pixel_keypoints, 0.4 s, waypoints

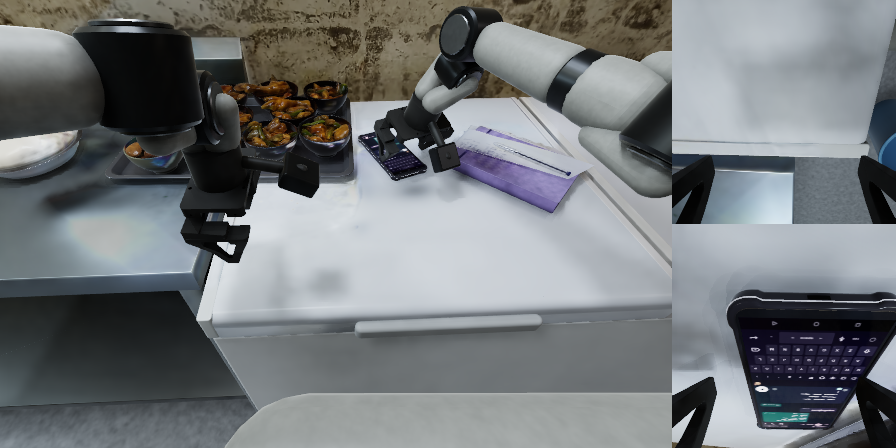R 134 -148 664, -14 41 90, -91 31 -28, 89. L -129 5 436, -1 66 75, 3 75 -66, 89. Base. Camera 401, -1 -70 -72

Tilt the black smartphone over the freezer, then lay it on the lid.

R587326497589380499540402497 L379395501 B500500500
